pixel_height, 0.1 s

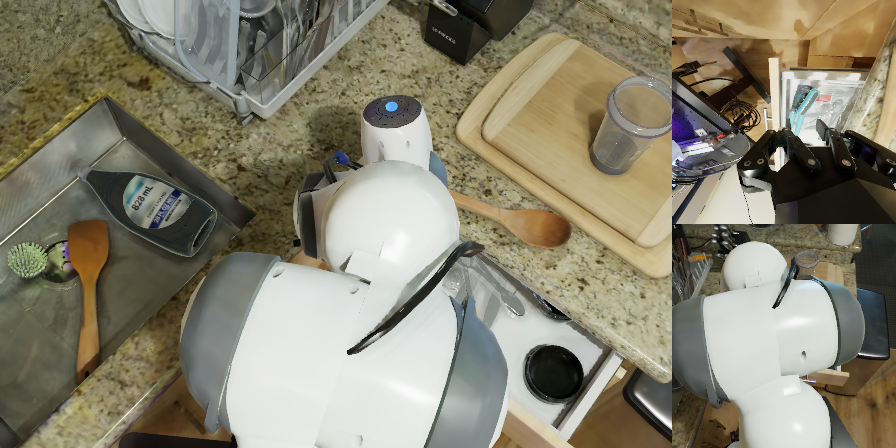R 119 1014 442, 16 98 -15, 64 2 77, 49. Camera 1199, 0 89 45, 100 0 0

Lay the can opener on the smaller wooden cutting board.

R420266167499522501497
